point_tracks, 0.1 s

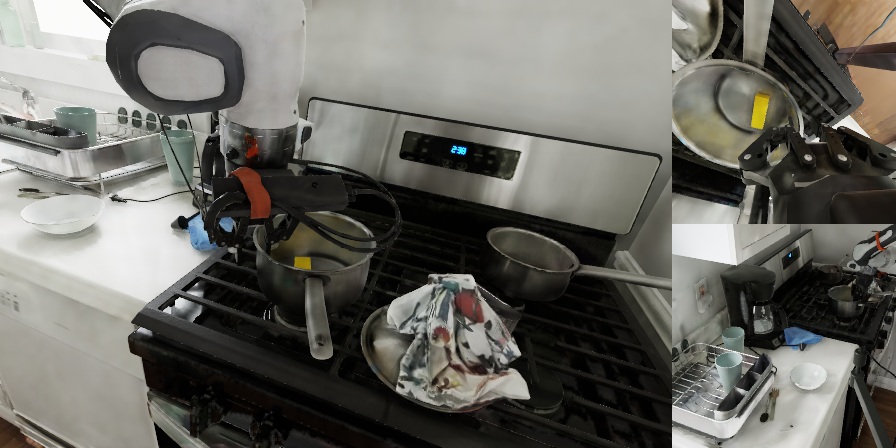R -125 46 524, -17 79 59, -92 8 -38, 37. Camera 408, 11 -88 -46
0: (255.5, 186.7, 0.453)
1: (271.5, 252.7, 0.535)
2: (233.1, 257.0, 0.514)

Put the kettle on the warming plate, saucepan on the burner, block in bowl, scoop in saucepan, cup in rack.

0: (256.3, 184.9, 0.453)
1: (272.2, 251.1, 0.535)
2: (234.0, 255.4, 0.514)
